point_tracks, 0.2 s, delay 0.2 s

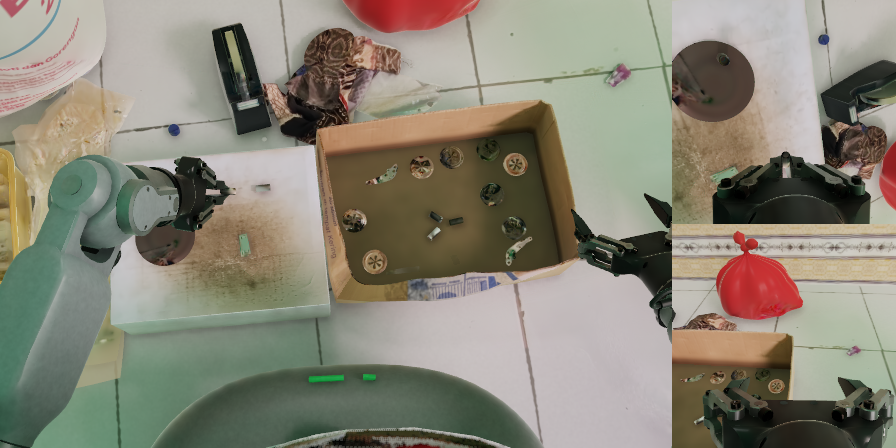R 350 -25 1069, -20 -60 77, 97 -21 9, 97. L -152 -45 1145, 32 -7 94, 9 -99 -10, 8. Camera 1253, 0 -26 -97
0: (656.4, 264.4, 0.977)
1: (566.4, 213.7, 1.064)
2: (652.4, 194.9, 1.075)
10: (181.5, 194.6, 1.032)
11: (225.8, 181.3, 1.144)
12: (224.4, 201.4, 1.147)

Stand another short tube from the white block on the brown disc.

10: (181.5, 207.9, 1.019)
11: (211.4, 185.7, 1.134)
12: (207.8, 199.6, 1.138)
